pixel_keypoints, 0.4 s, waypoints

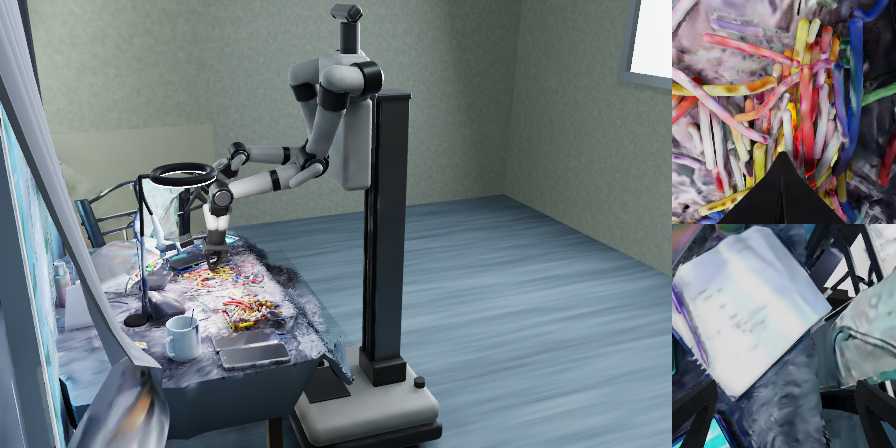R -503 -73 2200, -73 67 11, -34 -50 80, 89. L -378 134 1986, -18 90 38, -31 -42 85, 0. Base. Camera 835, 0 -94 -34

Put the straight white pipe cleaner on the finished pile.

R377432500355479500350457500 L382509501377559501378564501
